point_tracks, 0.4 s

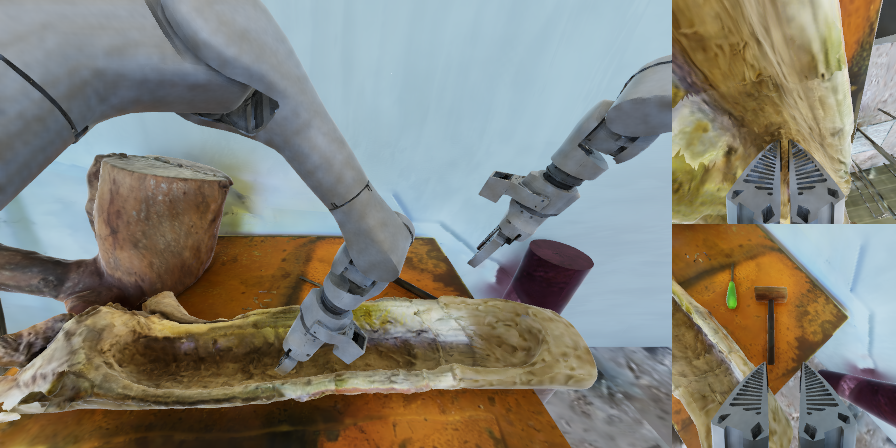R 361 77 621, -17 66 73, 66 -47 58, 60. L -117 311 540, -48 74 48, -28 39 -88, 12. Base. Camera 581, 1 -87 -50
0: (511.8, 223.1, 0.533)
1: (473.4, 263.4, 0.598)
2: (483.5, 246.2, 0.645)
10: (305.9, 337.1, 0.483)
11: (279.3, 371.9, 0.525)
12: (286.1, 358.8, 0.554)
base: (0.000, 0.000, 0.000)

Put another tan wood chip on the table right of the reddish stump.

0: (511.8, 223.1, 0.534)
1: (473.4, 263.5, 0.598)
2: (483.5, 246.2, 0.645)
10: (306.1, 337.8, 0.485)
11: (279.5, 372.3, 0.528)
12: (286.2, 359.4, 0.556)
base: (0.000, 0.000, 0.001)
